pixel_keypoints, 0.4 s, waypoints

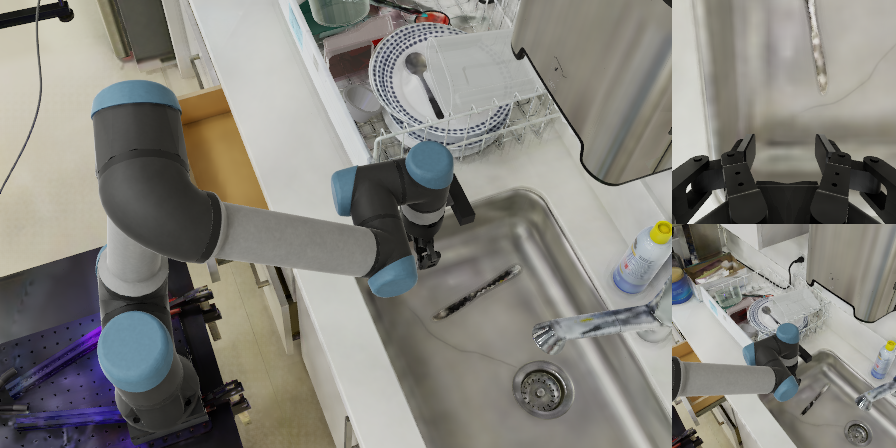R 150 48 1564, 0 50 86, 34 81 -47, 52. Camera 1419, 0 -50 -86

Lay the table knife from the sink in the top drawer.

R658516551636540547660583549
